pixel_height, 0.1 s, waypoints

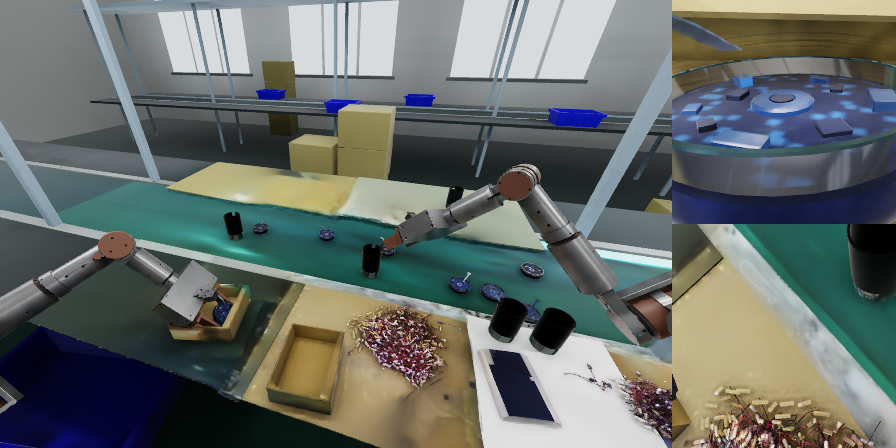R 162 405 569, -58 72 39, 77 31 56, 71. L -303 580 488, 64 76 -3, -5 0 -100, 67. Base. Camera 618, 0 52 85, 100 0 0

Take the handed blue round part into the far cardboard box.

R400242213500500502501 L222317028501499509499 B500500500
